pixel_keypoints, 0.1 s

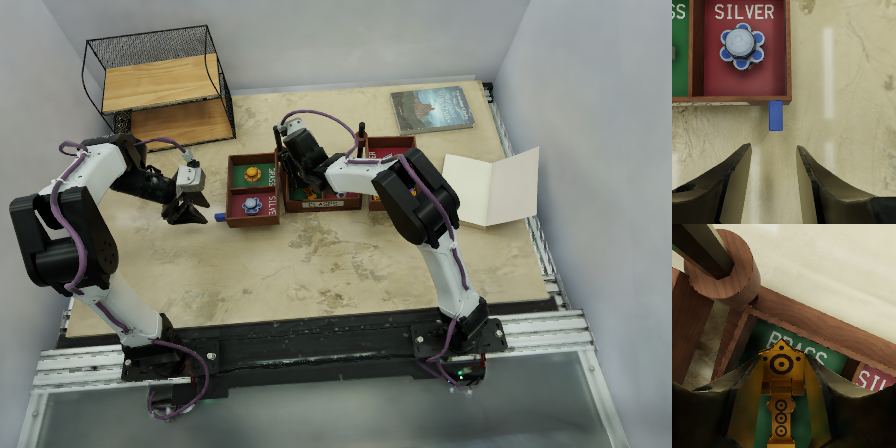R -91 -131 1048, -33 -28 90, 89 -40 20, 35. L -300 -29 912, 77 25 58, 7 88 -48, 38. Camera 902, -1 -47 -88

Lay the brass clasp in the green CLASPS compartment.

R478438500462428504469423497 L314458500368499498370463502
